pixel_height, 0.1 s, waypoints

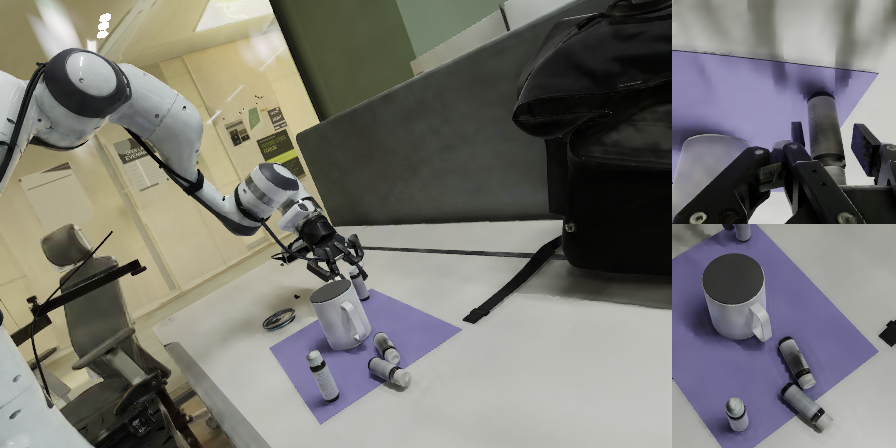R -86 316 885, 31 81 -50, 86 -1 51, 42. Camera 364, -8 20 98, 92 38 0

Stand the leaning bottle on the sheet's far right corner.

R344263094508500506500
